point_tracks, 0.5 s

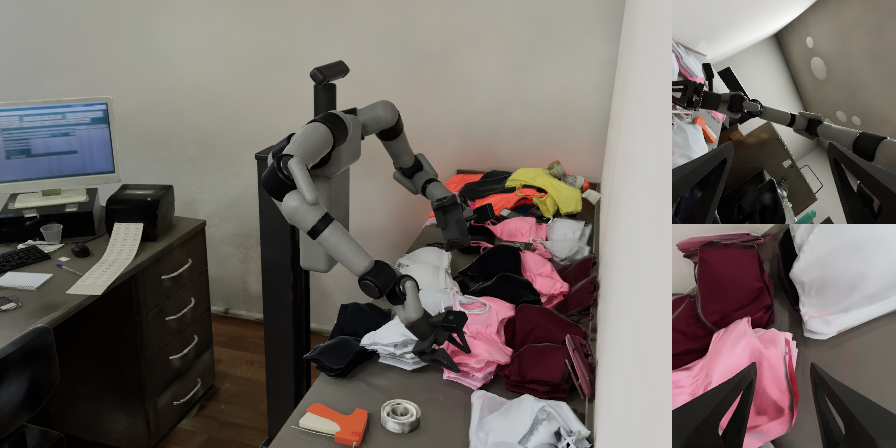R 260 283 1454, 74 67 11, -51 66 -55, 50. L 269 -6 1707, -36 -5 -93, -27 -95 15, 89. Base. Camera 849, 0 -94 -34
0: (419.0, 321.7, 1.441)
1: (467.3, 346.4, 1.474)
2: (453.5, 372.1, 1.435)
10: (455.3, 224.1, 1.819)
11: (439.0, 200.7, 1.716)
12: (451.9, 243.0, 1.699)
base: (0.000, 0.000, 0.000)

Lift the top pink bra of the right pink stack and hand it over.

0: (421.2, 323.7, 1.442)
1: (464.1, 357.7, 1.461)
2: (460.2, 365.0, 1.450)
10: (455.4, 224.2, 1.819)
11: (439.0, 200.7, 1.716)
12: (452.0, 243.2, 1.699)
base: (0.000, 0.000, -0.001)
